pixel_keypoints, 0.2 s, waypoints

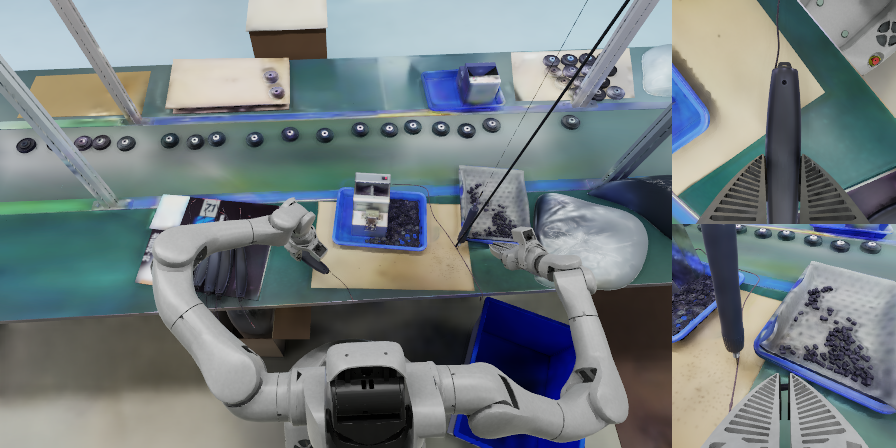R 535 76 1391, -20 -15 97, 94 -29 15, 9. L -111 97 1395, -3 35 94, -64 71 -28, 40. Camera 1341, -2 -49 -87

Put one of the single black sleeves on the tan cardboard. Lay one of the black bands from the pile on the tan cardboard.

R676550499651539499655538498 L476529500473552501481535500
